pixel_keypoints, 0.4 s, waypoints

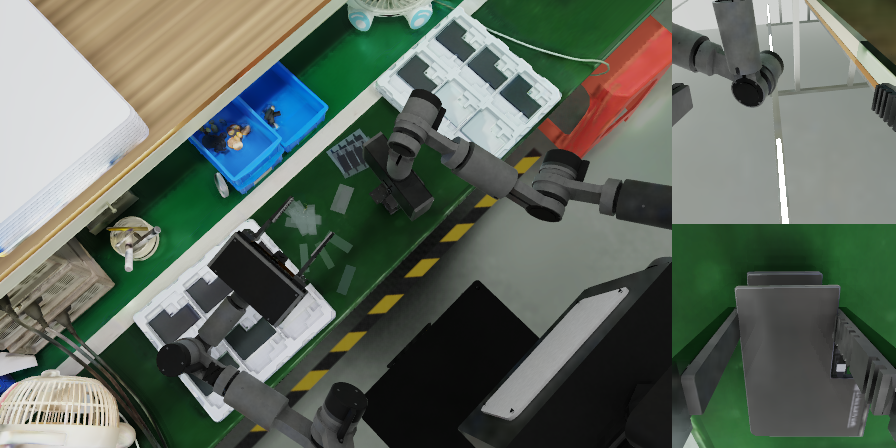R 120 -59 1188, 4 21 98, -58 -79 20, 43. L -48 -6 965, 65 -76 -9, -75 -65 10, 87. Camera 1187, 0 -25 -97

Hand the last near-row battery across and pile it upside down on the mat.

R559437516562476515548447513 L428572500450466500494523500
